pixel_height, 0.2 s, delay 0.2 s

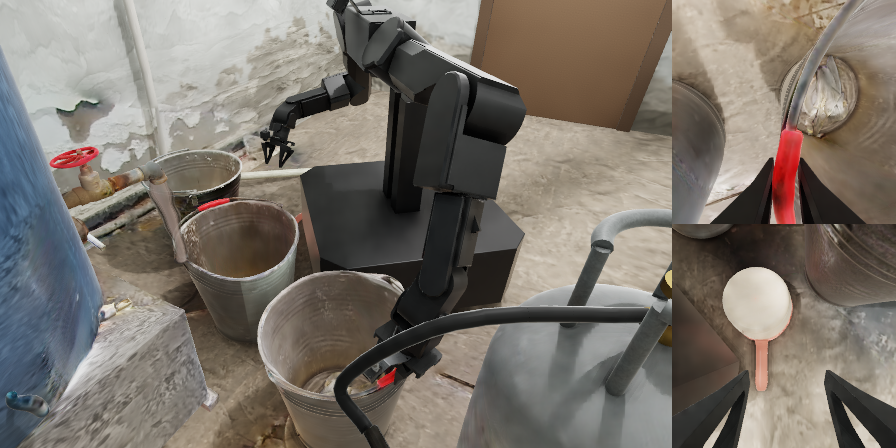R -228 686 1405, -25 87 -42, -86 0 50, 59. L 104 645 466, -19 98 2, -66 -14 74, 18. Base. Camera 956, 0 56 83, 100 0 0

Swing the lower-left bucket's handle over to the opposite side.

R274163269500500500501 L398368324501500494493 B500500499
